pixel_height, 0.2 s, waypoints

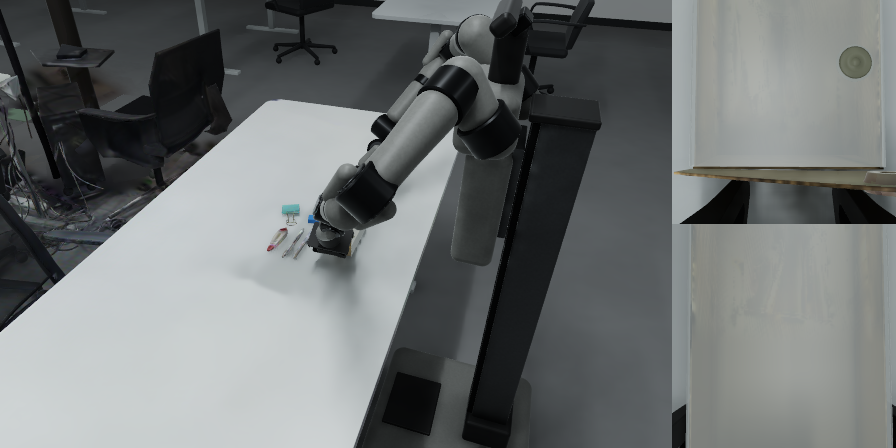R 57 851 1237, -17 87 -46, -94 -1 33, 74. L -3 848 1061, 17 87 47, 94 0 -33, 39. Camera 870, 0 58 81, 100 0 0

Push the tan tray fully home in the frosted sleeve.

R357214019498499499494 L337252022500500500501
